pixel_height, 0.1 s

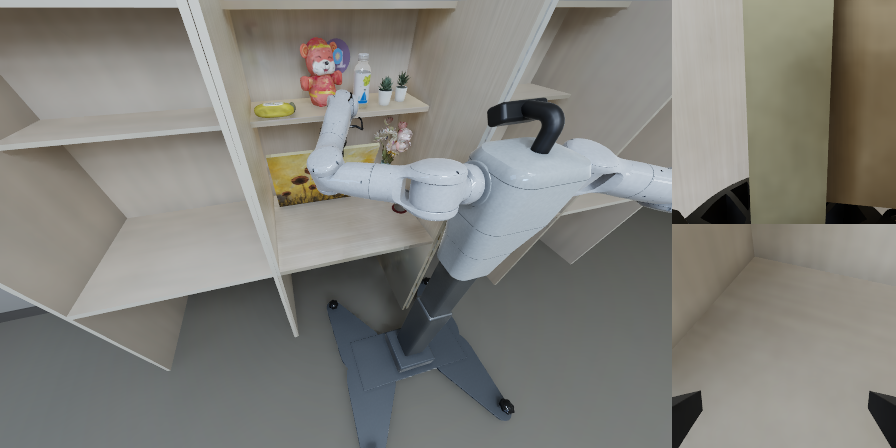R 741 617 929, -48 60 64, 81 1 59, 89. L 1 493 951, -8 94 34, -23 -35 91, 16. Camera 821, 0 69 72, 100 0 0

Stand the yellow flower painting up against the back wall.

L336157329500500500539
